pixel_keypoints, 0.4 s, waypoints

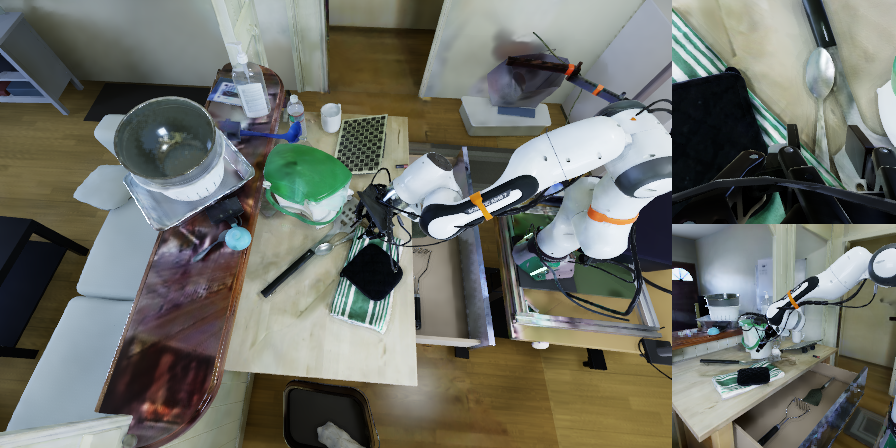R 69 23 988, -54 52 66, -46 -84 28, 40. Camera 1014, 0 -45 -89

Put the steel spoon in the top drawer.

R544482510524522511516502509
